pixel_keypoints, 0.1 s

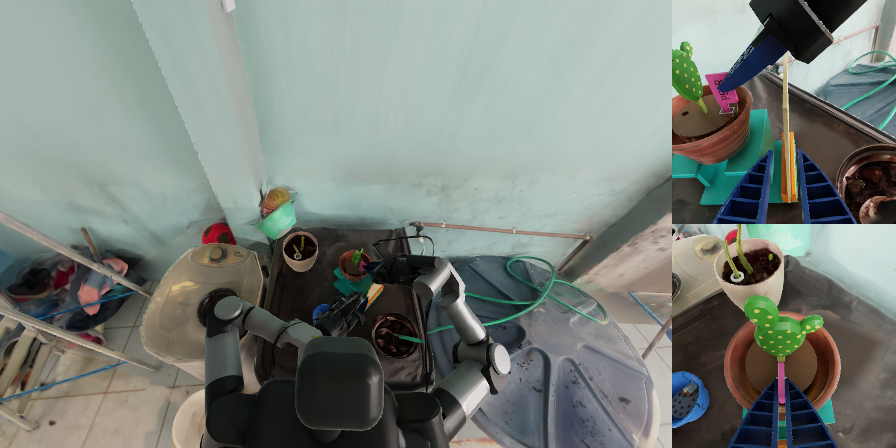R 113 160 989, -60 0 80, 67 -54 51, 5. L 95 260 940, 61 -33 72, 74 56 -38, 21. Camera 1063, 1 -66 -75

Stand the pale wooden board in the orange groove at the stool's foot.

R554570500529566503531562497 L507639500532616498521603502
